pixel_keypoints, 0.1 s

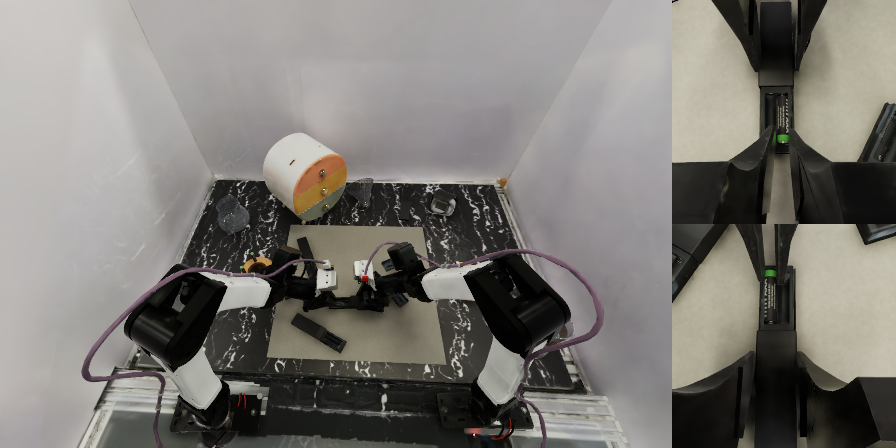R 66 218 838, -85 34 40, -1 -78 62, 34. L -8 217 825, 89 27 36, 1 78 -62, 10. Camera 817, -3 -62 -78

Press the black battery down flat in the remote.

R562598500523623506522604494 L460605507499623512499612506
